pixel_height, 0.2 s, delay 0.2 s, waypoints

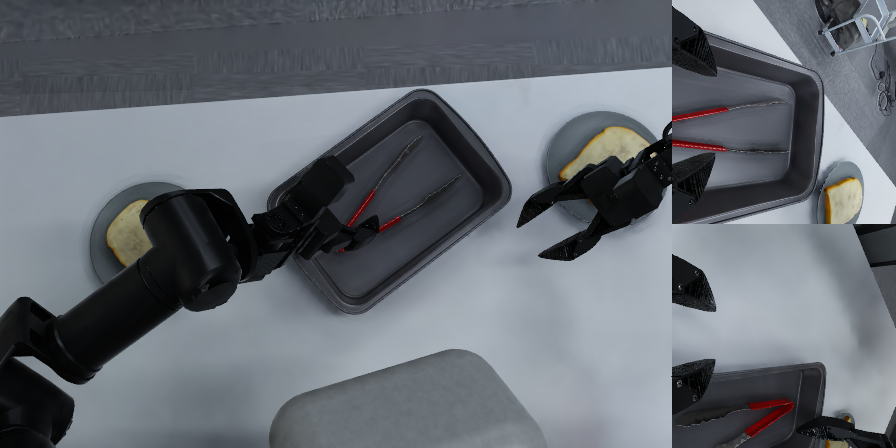R 292 1002 211, -62 71 -33, -60 -16 79, 49. L 32 1014 276, 52 72 46, 67 -1 -75, 75. Camera 1123, 0 97 23, 100 0 0

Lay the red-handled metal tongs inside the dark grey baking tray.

R533238121500501501501 L306198132514500485501
